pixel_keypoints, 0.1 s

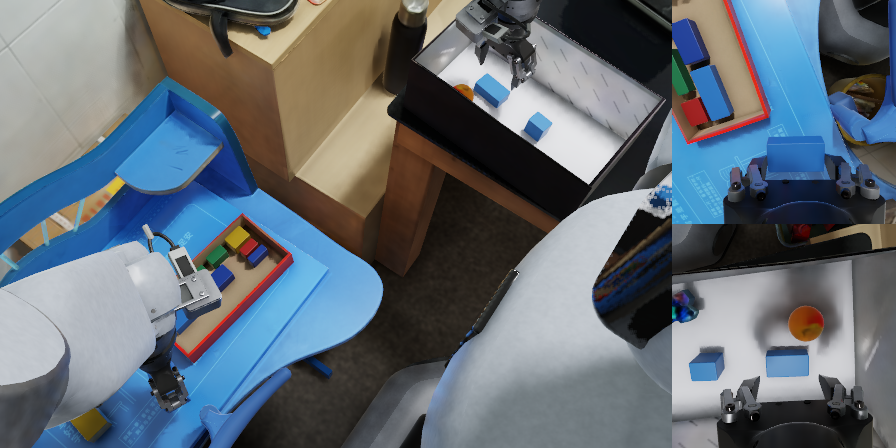R 268 -248 1050, 13 29 95, -67 -68 30, 69. L -234 220 869, -10 52 85, 52 75 -40, 63. Camera 912, 0 -41 -91

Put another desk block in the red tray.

R670215500681303499640252501 L335658513353740515338666513
